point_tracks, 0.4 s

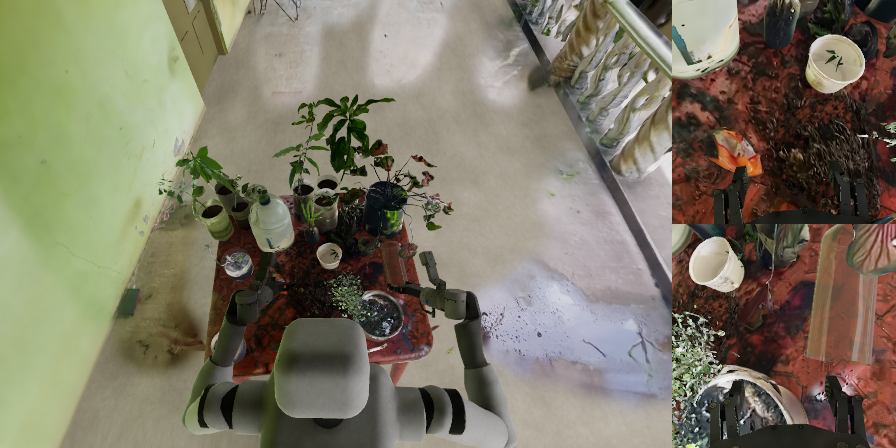R 223 216 1189, -47 -5 88, 88 -1 47, 72. L -187 203 1200, 27 -13 95, 96 5 -27, 72. Camera 1263, 0 -57 -82
0: (422.5, 293.1, 1.083)
1: (388.4, 286.3, 1.168)
2: (409.2, 283.9, 1.211)
10: (268.0, 291.9, 1.086)
11: (295.6, 282.1, 1.188)
12: (271.8, 279.8, 1.213)

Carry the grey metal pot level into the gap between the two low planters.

0: (427.8, 292.9, 1.082)
1: (391.3, 288.9, 1.156)
2: (410.3, 286.9, 1.207)
10: (282.3, 294.0, 1.074)
11: (309.9, 285.1, 1.174)
12: (285.9, 283.8, 1.202)
